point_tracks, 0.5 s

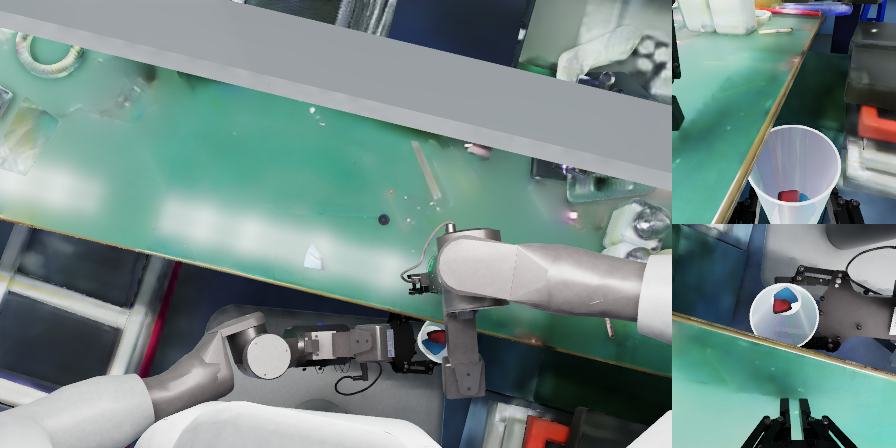R 137 81 1091, 0 12 99, -100 6 -1, 8. L 147 168 1170, 95 0 31, 5 99 -16, 56. Camera 1113, 0 -15 -99
0: (449.8, 279.0, 0.972)
1: (447.4, 283.2, 1.091)
2: (426.4, 284.5, 1.091)
10: (359.1, 343.5, 1.133)
11: (438.8, 366.4, 1.164)
12: (435.2, 313.5, 1.176)

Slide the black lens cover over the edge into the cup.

0: (415.4, 225.7, 0.981)
1: (416.7, 235.1, 1.100)
2: (396.2, 236.4, 1.100)
10: (333.8, 339.2, 1.135)
11: (414.1, 355.8, 1.168)
12: (410.2, 312.0, 1.178)
